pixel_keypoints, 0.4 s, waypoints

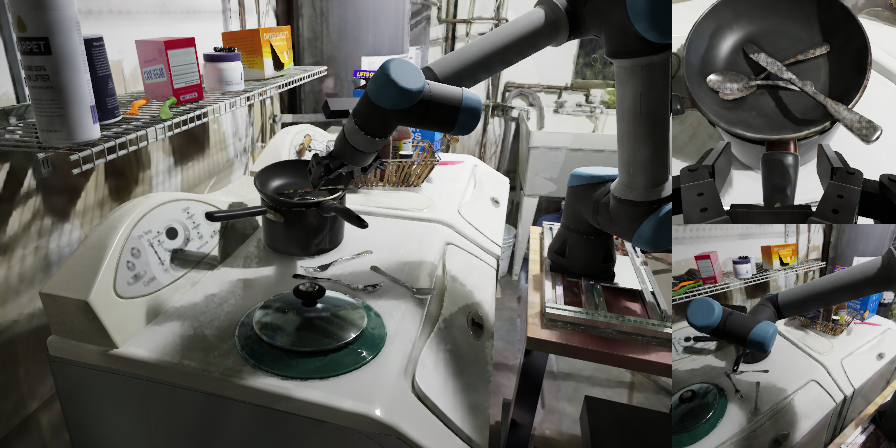R -7 -82 976, -35 45 82, 88 -13 45, 58. Camera 467, 0 -92 -38

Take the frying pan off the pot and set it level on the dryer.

R520439536476483532512474536
